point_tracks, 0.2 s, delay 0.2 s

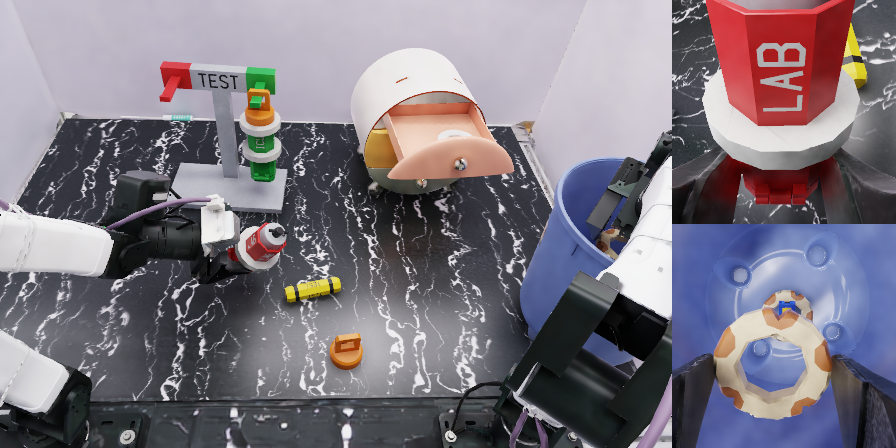R 411 26 689, 31 20 93, 79 48 -37, 71. L -149 49 802, 88 9 47, 10 92 -38, 46. Camera 708, 6 -69 -72
0: (652.8, 225.7, 0.577)
1: (596.2, 227.0, 0.705)
2: (661.6, 259.2, 0.672)
10: (168.7, 248.8, 0.745)
11: (245.5, 273.3, 0.789)
12: (244.1, 235.3, 0.814)

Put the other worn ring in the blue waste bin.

0: (655.0, 224.7, 0.575)
1: (615.6, 232.8, 0.694)
2: (651.8, 250.6, 0.675)
10: (168.7, 248.8, 0.745)
11: (245.0, 259.8, 0.798)
12: (244.6, 248.3, 0.805)
